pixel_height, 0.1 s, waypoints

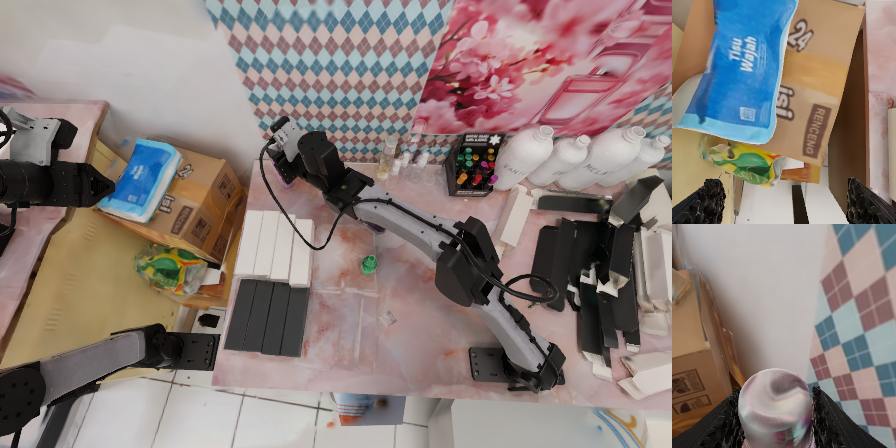R -157 538 417, -73 24 64, 66 -1 75, 34. L -434 412 240, 2 89 46, 100 0 -5, 59. Camera 712, -2 93 37, 100 2 0

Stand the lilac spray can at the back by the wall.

R274149171500500500466 L092186301500500501501
